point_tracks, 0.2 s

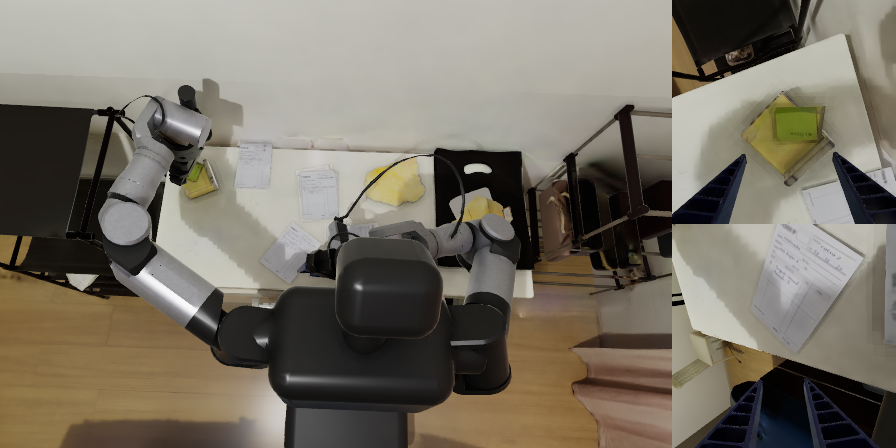R -74 120 1117, -65 14 75, 75 28 60, 38. L -386 -149 1184, -25 20 95, 34 -90 28, 79. Camera 1189, 1 -30 -96
0: (337.7, 268.7, 1.027)
1: (297.2, 269.4, 1.100)
2: (315.4, 274.3, 1.134)
10: (187.7, 151.6, 1.070)
11: (198.6, 151.7, 1.198)
12: (182.2, 184.0, 1.170)

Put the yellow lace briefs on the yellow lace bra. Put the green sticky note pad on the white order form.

0: (347.0, 259.3, 1.032)
1: (307.4, 259.8, 1.109)
2: (325.9, 264.4, 1.142)
10: (187.6, 151.6, 1.070)
11: (198.7, 151.6, 1.198)
12: (182.1, 184.2, 1.170)
